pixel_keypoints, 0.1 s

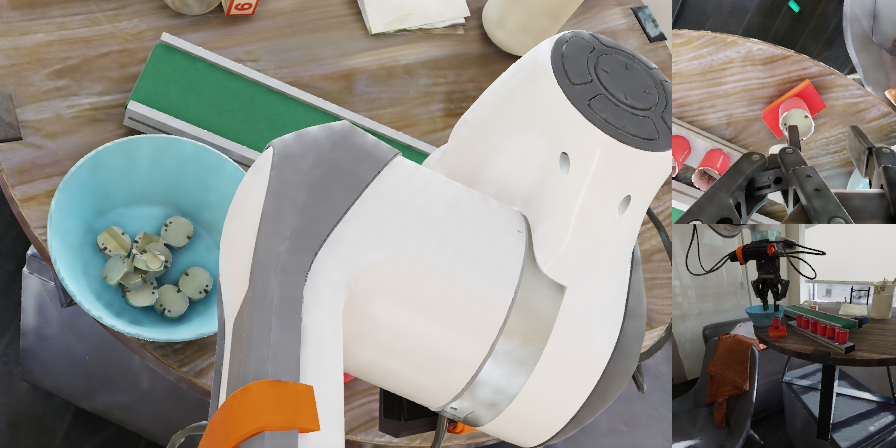R 10 87 681, -32 44 84, -92 6 -38, 42. Camera 711, 31 -43 -85

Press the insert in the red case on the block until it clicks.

R565591502539673502471693503
